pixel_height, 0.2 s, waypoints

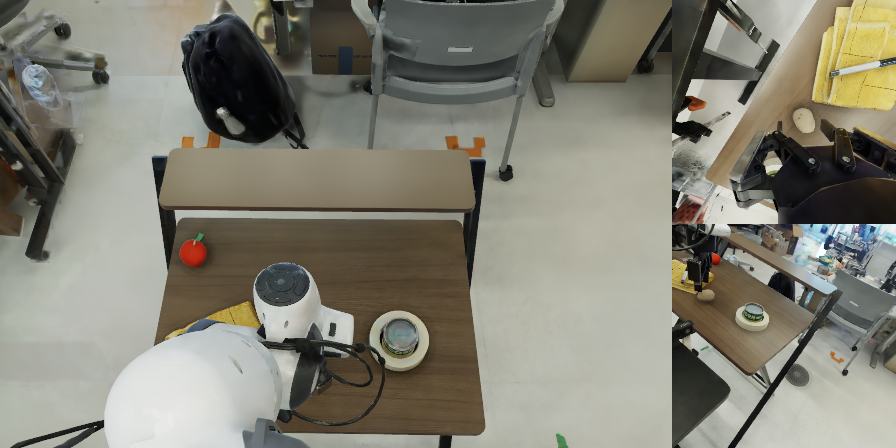R -65 972 279, 2 100 -3, -61 3 80, 70. Camera 1034, -1 86 51, 100 1 0

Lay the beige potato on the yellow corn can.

R305365027503500502499
